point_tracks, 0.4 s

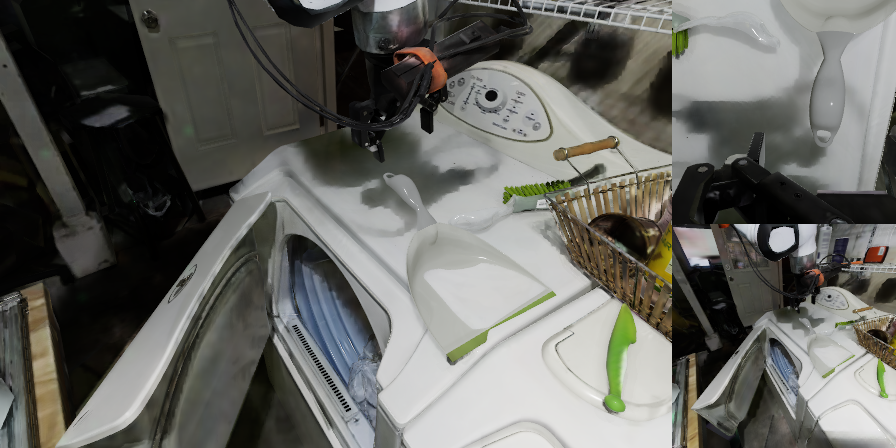R 102 -118 617, 21 64 74, -83 52 -21, 84. Camera 450, -3 -79 -61
0: (395.7, 73.2, 0.528)
1: (430.9, 129.6, 0.628)
2: (376.2, 162.5, 0.606)

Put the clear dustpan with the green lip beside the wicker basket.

0: (396.7, 58.0, 0.514)
1: (432.8, 118.4, 0.613)
2: (376.0, 151.3, 0.592)
